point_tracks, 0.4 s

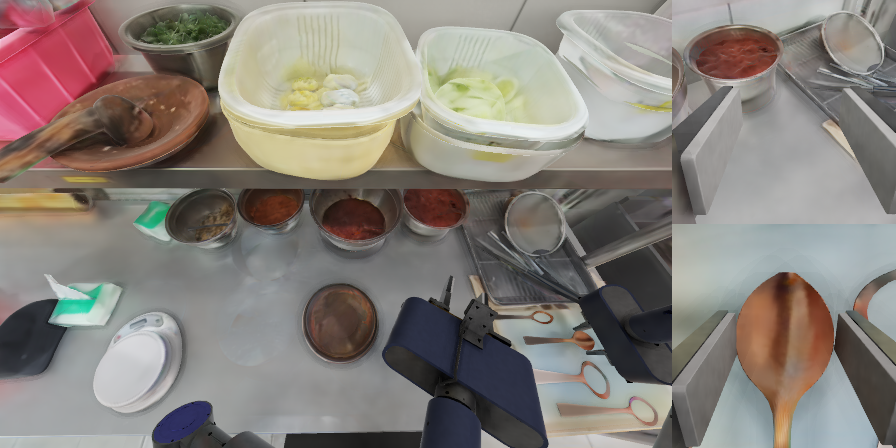R 579 268 556, 30 50 81, 5 84 -54, 42. L 203 109 379, 48 -41 78, 85 44 -29, 43. Camera 665, 1 -54 -84
0: (621.6, 333.5, 0.458)
1: (579.1, 325.8, 0.573)
2: (595.5, 355.6, 0.539)
10: (458.9, 357.0, 0.285)
11: (485.9, 304.1, 0.369)
12: (445.2, 282.9, 0.388)

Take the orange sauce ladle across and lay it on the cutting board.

0: (612.9, 334.0, 0.472)
1: (578.9, 336.6, 0.574)
2: (583.4, 346.0, 0.564)
10: (458.8, 357.0, 0.285)
11: (485.8, 304.0, 0.369)
12: (445.3, 282.9, 0.388)
